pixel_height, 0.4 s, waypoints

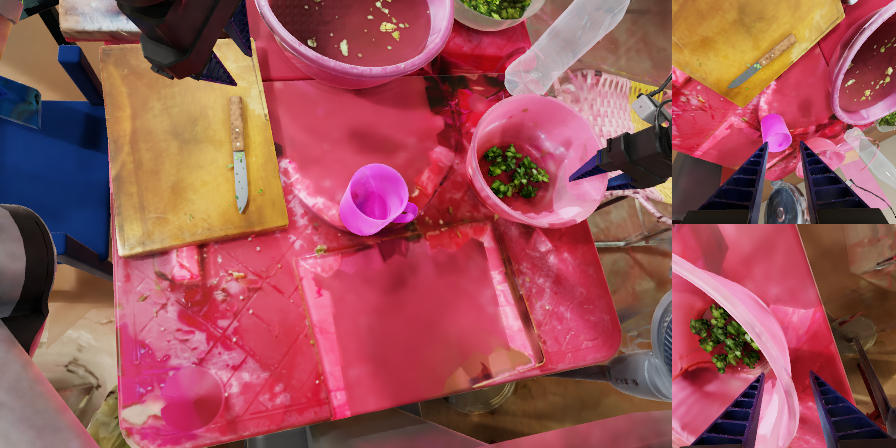R 565 635 285, -27 96 6, 94 27 -20, 50. L -32 431 303, 32 94 12, 40 -25 88, 36. Camera 705, 18 95 27, 98 -18 0

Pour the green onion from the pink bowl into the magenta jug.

R584182070501500500458 L237065273500500500499
